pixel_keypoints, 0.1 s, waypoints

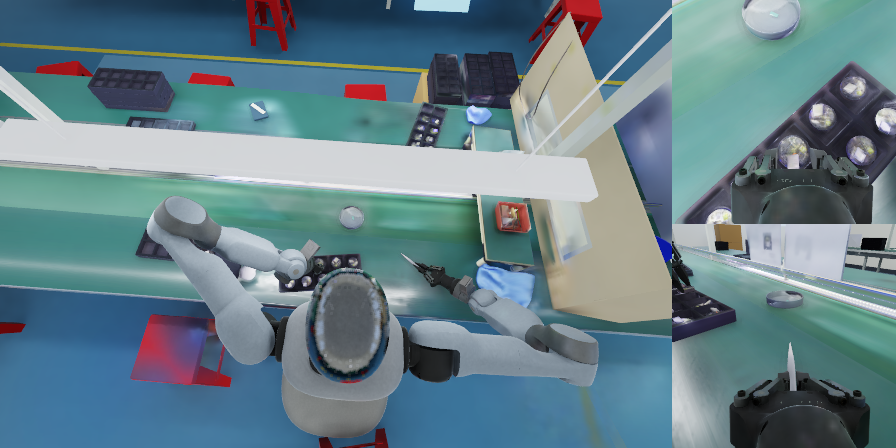R 337 173 1257, -68 -37 63, 66 -69 30, 9. L -71 163 1223, 23 12 96, 77 59 -26, 41. Camera 1237, 1 -41 -91

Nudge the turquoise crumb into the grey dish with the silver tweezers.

R604583501578564503580560500 L474559504487565504479554502
